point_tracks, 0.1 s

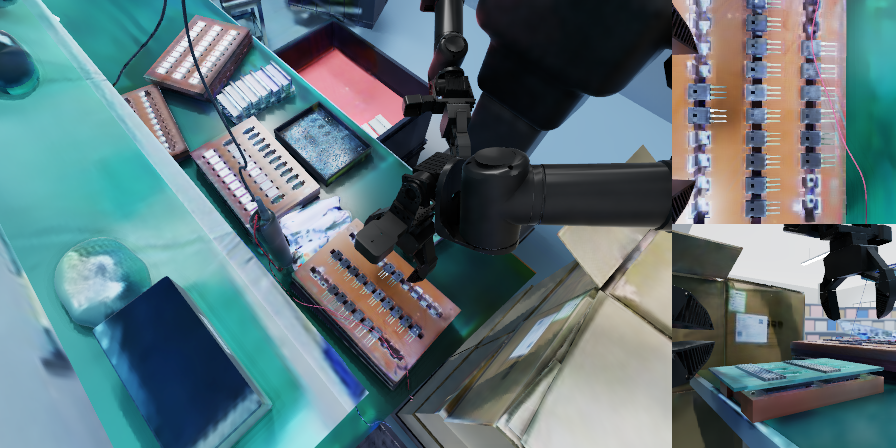R 291 -145 837, 0 89 -46, 1 46 89, 9. L 105 77 709, -14 59 79, -68 -64 36, 94. Camera 757, -1 -46 -89
0: (454.7, 121.5, 0.892)
1: (464.2, 157.2, 0.824)
2: (460.4, 164.9, 0.850)
10: (407.7, 227.4, 0.614)
11: (368.7, 244.2, 0.730)
12: (411.8, 283.9, 0.689)

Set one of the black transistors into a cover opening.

0: (454.6, 121.5, 0.892)
1: (464.4, 157.0, 0.824)
2: (460.4, 165.1, 0.851)
10: (407.5, 227.4, 0.614)
11: (369.1, 245.0, 0.729)
12: (411.0, 283.3, 0.689)
